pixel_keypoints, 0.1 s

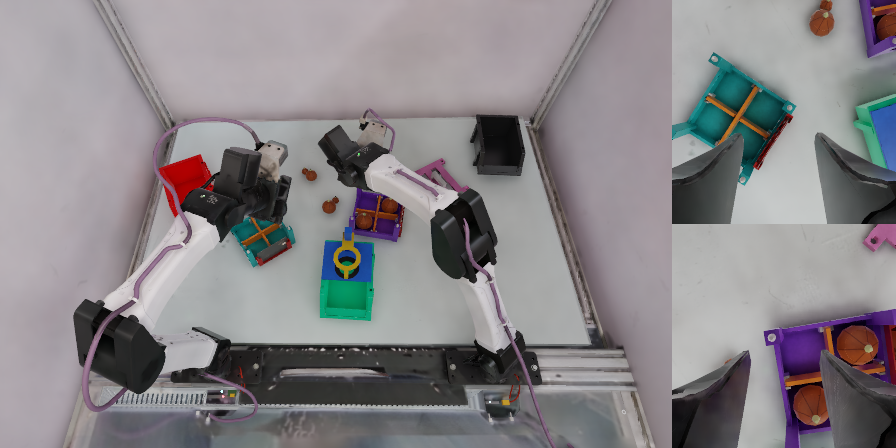R 71 -122 1041, 25 -25 94, 94 31 -16, 51. L -140 -44 905, 29 -22 93, 92 32 -21, 51. Camera 968, -3 -50 -87

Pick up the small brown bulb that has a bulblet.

R509433505494409494520411508 L411487500451477501424464499
